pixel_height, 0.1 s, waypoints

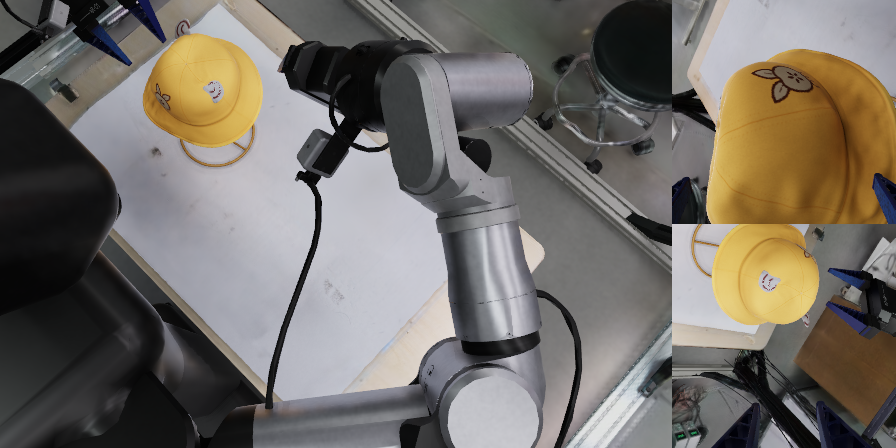R -47 651 368, -54 74 40, -78 -62 10, 33. L -314 863 535, 57 63 -52, -75 67 -1, 102. Camera 1168, 1 96 26, 100 -1 0

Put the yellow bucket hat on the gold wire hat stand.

R294075517500500500501 L129033324501499500501
